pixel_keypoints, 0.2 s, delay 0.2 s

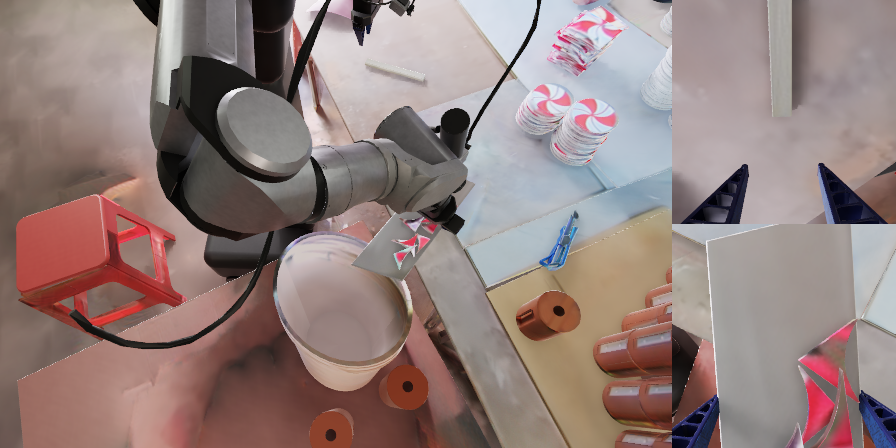R 179 -25 767, 27 16 95, 75 59 -31, 92. L 82 -526 1076, 7 43 90, -41 83 -37, 49. Camera 850, -5 -42 -91

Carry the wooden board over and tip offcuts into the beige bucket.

R571503467568501463593541474 L529161500523235499535209502
